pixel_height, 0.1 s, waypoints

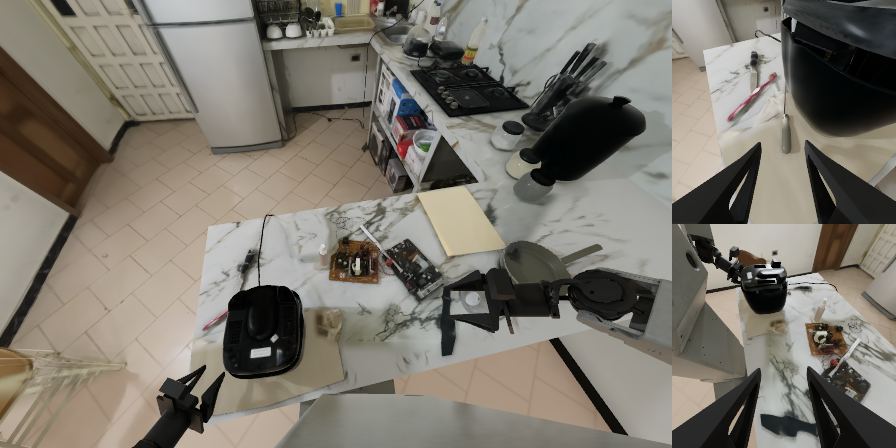R 237 474 127, -82 56 11, 13 -1 99, 54. L -300 653 6, 24 54 80, 96 1 -29, 51. Base. Head 0 56. Camera 734, 0 83 56, 100 0 0

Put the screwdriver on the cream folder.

R452302260500500500502 L216376070500500500499 B500500500
